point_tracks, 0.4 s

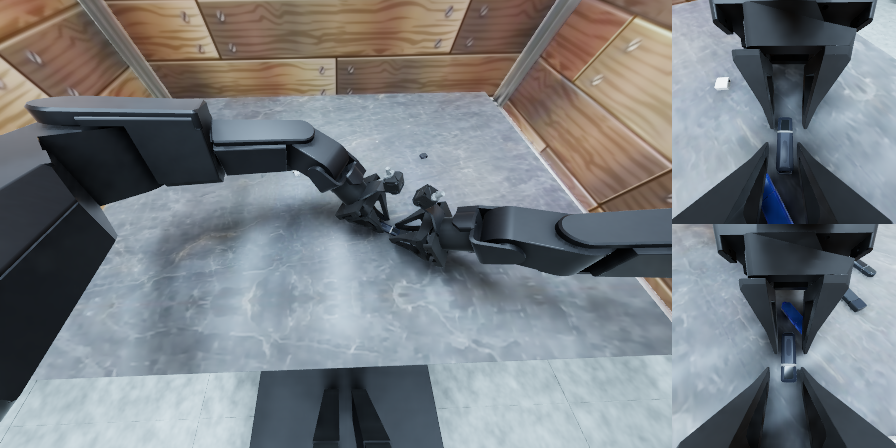R 131 19 395, -66 2 75, 47 -77 43, 35. L 98 -2 407, 67 62 41, -47 78 -42, 31. Base. Camera 367, -1 -49 -87
0: (465.3, 233.9, 0.305)
1: (393.8, 243.6, 0.383)
2: (402.3, 223.0, 0.407)
10: (345.6, 183.6, 0.358)
11: (377.0, 232.3, 0.396)
12: (385.6, 214.0, 0.418)
base: (0.000, 0.000, 0.000)

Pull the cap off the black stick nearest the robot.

0: (465.3, 233.7, 0.305)
1: (396.6, 236.6, 0.391)
2: (399.7, 229.1, 0.400)
10: (344.6, 185.9, 0.359)
11: (378.7, 228.5, 0.404)
12: (382.1, 221.4, 0.412)
